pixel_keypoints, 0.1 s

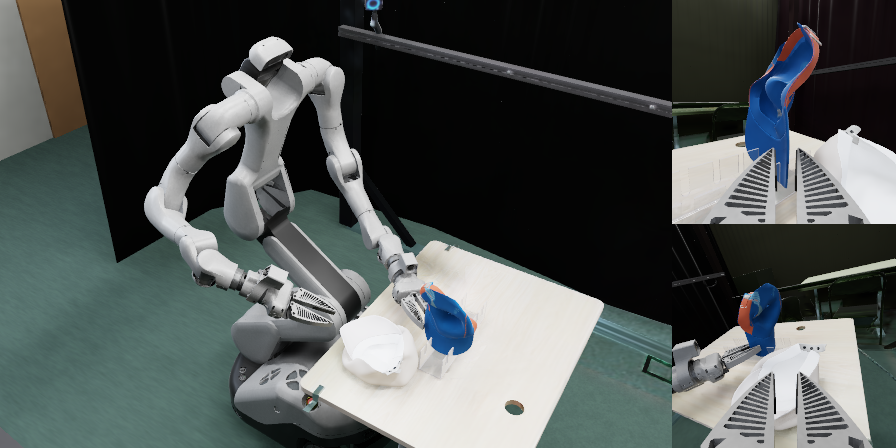R -20 241 1673, 91 39 14, -21 73 -65, 28. L 252 274 1780, 25 58 -77, -97 12 -23, 25. Base. Camera 1321, 0 -83 -56

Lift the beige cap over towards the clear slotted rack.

R452610506495624504492644510 L574598505580643504598638505 B500500500
